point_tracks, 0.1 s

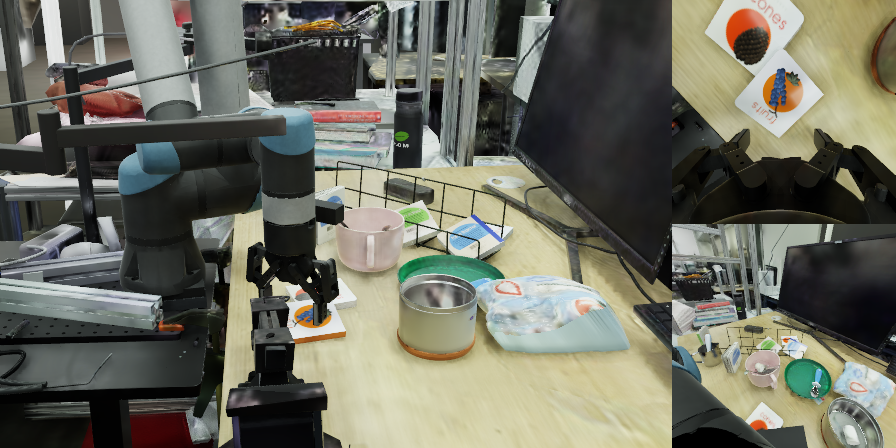R -65 133 1120, 1 93 36, 87 18 -47, 85. Camera 586, 0 -93 -37
0: (290.2, 238.5, 1.076)
1: (263.7, 304.8, 1.144)
2: (322.6, 321.2, 1.095)

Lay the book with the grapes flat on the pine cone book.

0: (289.1, 240.3, 1.078)
1: (262.2, 305.9, 1.147)
2: (321.1, 322.7, 1.099)
